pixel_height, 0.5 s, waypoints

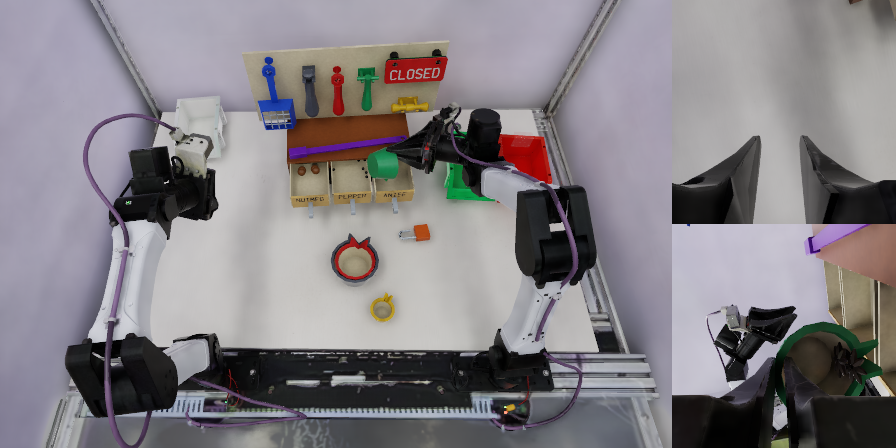R 105 740 597, -93 12 36, 5 98 -19, 8. L -291 756 479, 19 71 68, 97 0 -26, 28. Camera 957, -2 87 49, 100 3 0

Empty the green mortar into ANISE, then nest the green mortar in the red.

R400147214493505526492 L207202200500500500501
